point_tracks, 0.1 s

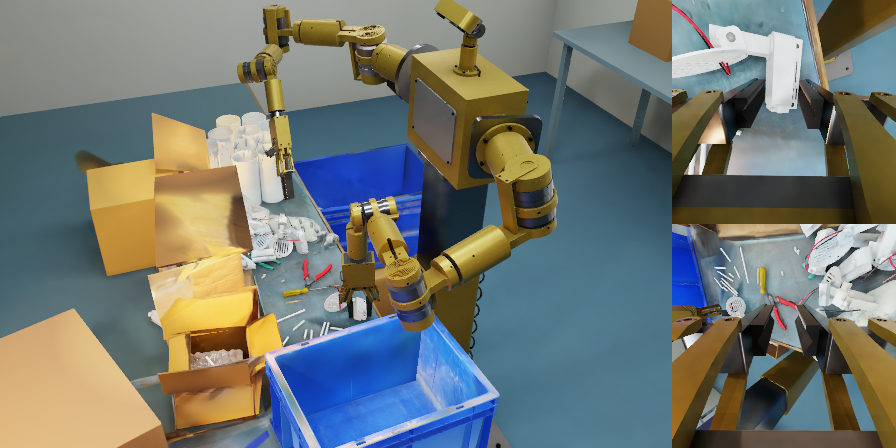R -139 -87 2128, 14 99 1, -29 4 96, 23. L 65 238 1974, 5 69 72, 100 -7 0, 36. Camera 1330, 0 -83 -56
0: (282.9, 153.8, 2.128)
1: (290.4, 193.8, 2.108)
2: (287.0, 194.9, 2.149)
10: (358.8, 284.0, 1.887)
11: (370.2, 311.0, 1.973)
12: (349.6, 312.4, 1.974)

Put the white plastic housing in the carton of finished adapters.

0: (282.8, 153.7, 2.128)
1: (290.3, 193.8, 2.107)
2: (286.9, 194.9, 2.150)
10: (358.9, 282.7, 1.884)
11: (363.7, 310.3, 1.971)
12: (356.3, 310.8, 1.971)
